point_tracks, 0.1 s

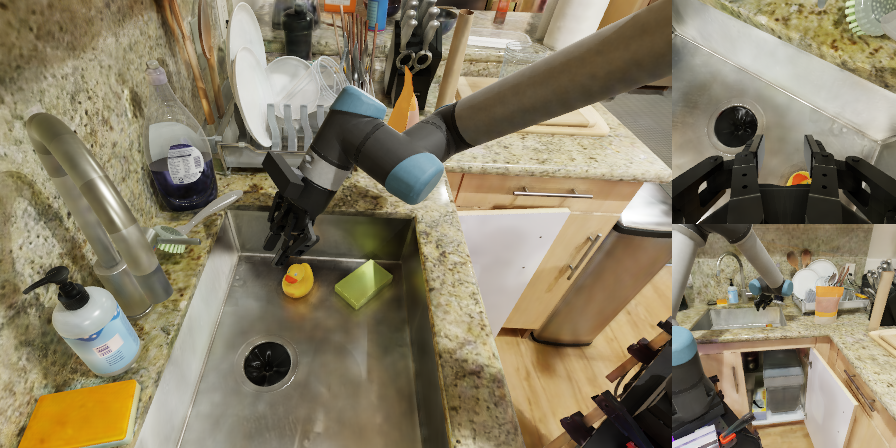R -106 46 666, -50 78 37, -47 -61 64, 36. Camera 663, 3 -73 -68
0: (308.1, 195.2, 0.622)
1: (281.9, 260.6, 0.648)
2: (270.3, 239.9, 0.684)

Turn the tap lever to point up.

0: (313.5, 195.3, 0.586)
1: (266.0, 252.2, 0.610)
2: (262.2, 234.5, 0.639)
